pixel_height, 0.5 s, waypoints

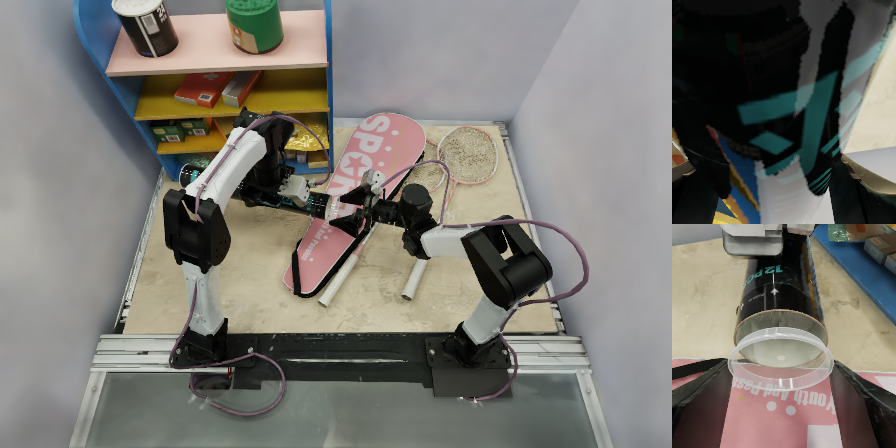R 3 788 480, -96 2 27, 27 2 96, 66. L -206 800 536, -9 100 0, -26 -2 -97, 66. Camera 954, 0 87 49, 100 0 0

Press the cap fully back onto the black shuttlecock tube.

R336209163502500499460 L257194154500500500459
